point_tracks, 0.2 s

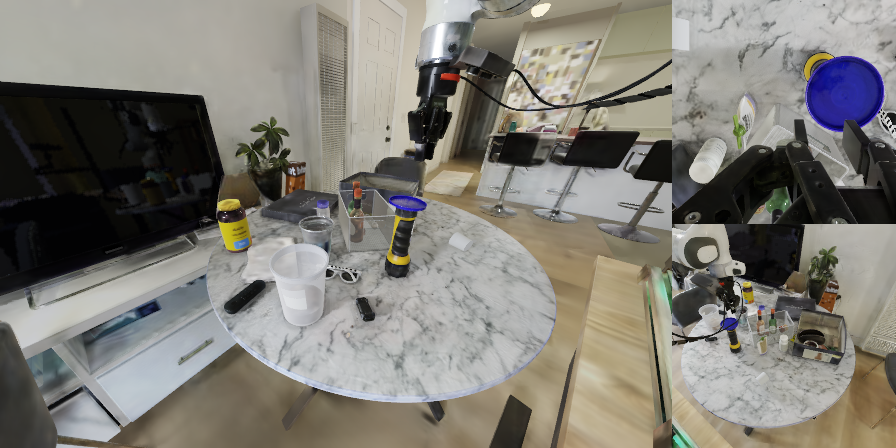R 201 -157 487, 0 89 45, -77 29 -57, 32. Camera 391, 0 -89 -45
0: (435.3, 93.2, 0.433)
1: (430.5, 153.8, 0.501)
2: (418.1, 156.2, 0.472)

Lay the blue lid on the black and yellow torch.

done
